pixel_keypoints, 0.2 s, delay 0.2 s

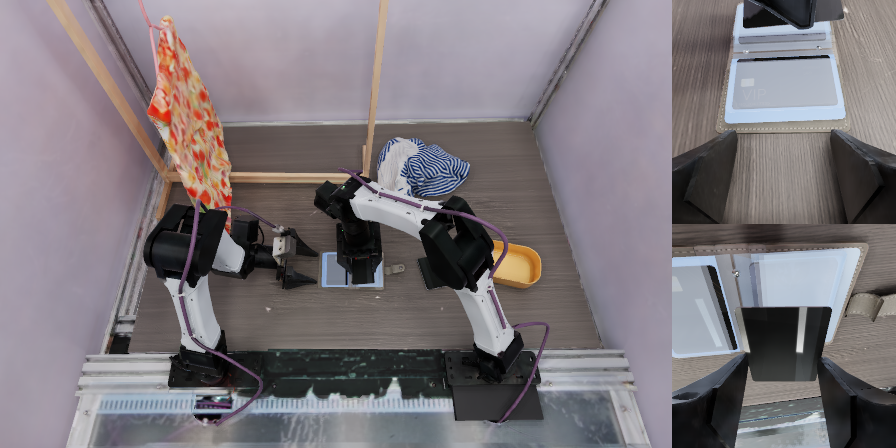R 64 104 1000, 16 52 84, 99 -9 -13, 53. L -58 108 1034, 99 10 13, -2 87 -49, 71. Camera 968, -2 -50 -87

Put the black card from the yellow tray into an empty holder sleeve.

R510523499506558501531556500 L430557500476587502478541498
